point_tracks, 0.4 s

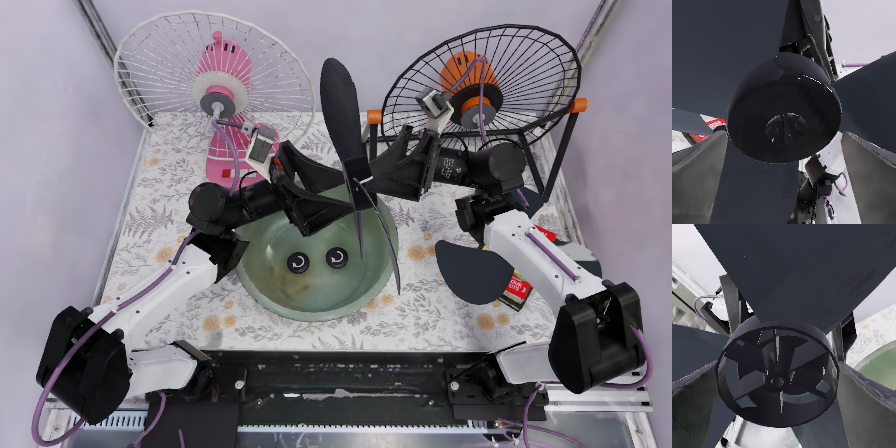R 52 -75 690, -98 -13 -18, -13 -31 94, 83. L 10 -54 695, 92 -33 -19, 4 57 -82, 87. Camera 966, -1 -51 -86
0: (440.7, 187.1, 0.711)
1: (376.0, 183.2, 0.641)
2: (363.0, 169.3, 0.738)
10: (274.4, 215.2, 0.718)
11: (344.2, 207.9, 0.651)
12: (341.0, 173.2, 0.739)

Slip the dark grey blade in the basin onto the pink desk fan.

0: (440.7, 187.2, 0.711)
1: (373.1, 180.2, 0.660)
2: (365.3, 171.9, 0.719)
10: (276.2, 217.5, 0.712)
11: (347.2, 210.0, 0.645)
12: (343.1, 174.6, 0.732)
